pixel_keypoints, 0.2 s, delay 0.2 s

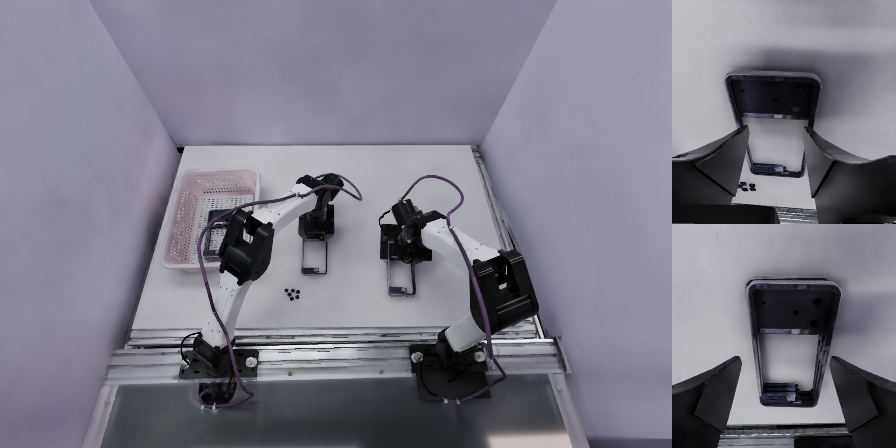R 195 103 1006, -1 25 97, 100 5 -1, 91. L -64 42 1070, -7 37 93, 100 2 7, 57. Camera 961, 1 -52 -85

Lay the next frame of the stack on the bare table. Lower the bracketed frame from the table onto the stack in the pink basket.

R573547511545556510585560508 L476511469497526475461527477
